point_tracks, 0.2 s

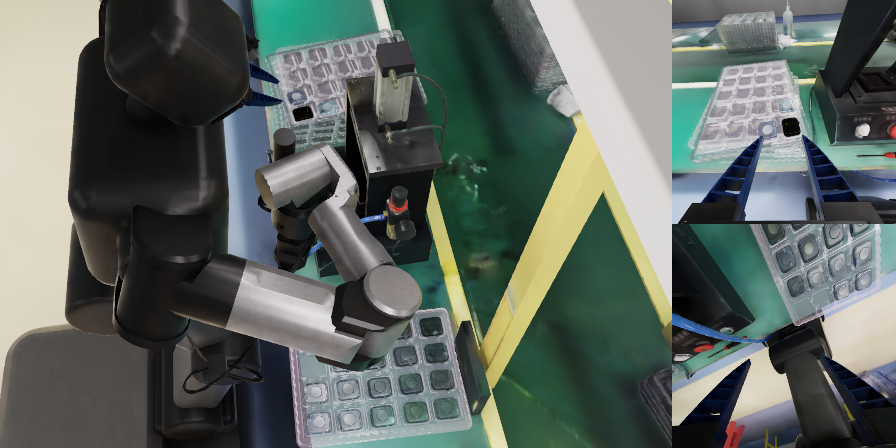R -75 74 1295, -5 53 85, -27 81 -52, 101. L -138 -295 1571, 84 18 52, 15 83 -53, 56. Camera 1313, 0 -54 -84
0: (295.0, 230.2, 1.193)
1: (304.6, 237.2, 1.327)
2: (284.9, 292.5, 1.263)
10: (224.7, 76.4, 1.509)
11: (275.9, 104.3, 1.551)
12: (272.3, 79.5, 1.591)

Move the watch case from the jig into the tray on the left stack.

done
